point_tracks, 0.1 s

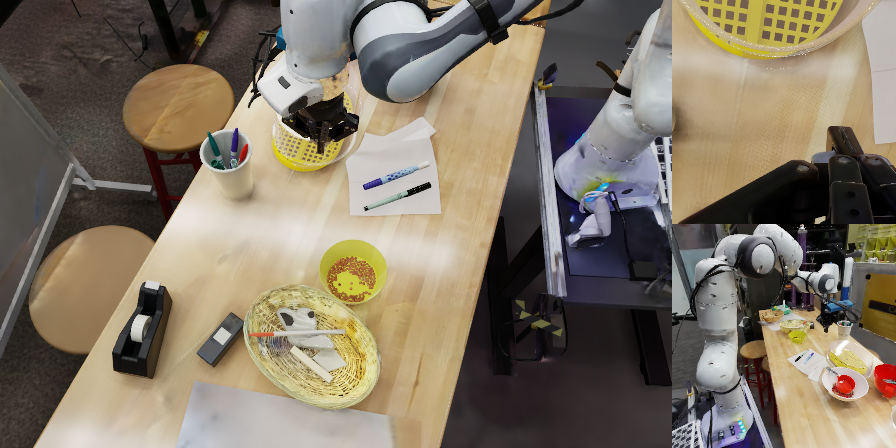R -26 -138 894, 0 44 90, 99 13 -7, 0. Camera 872, 1 -45 -89
0: (319.2, 100.1, 0.787)
1: (315.7, 144.6, 0.895)
2: (326.9, 146.0, 0.894)

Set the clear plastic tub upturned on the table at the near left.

0: (313.3, 103.5, 0.839)
1: (306.4, 149.1, 0.942)
2: (316.9, 151.3, 0.941)
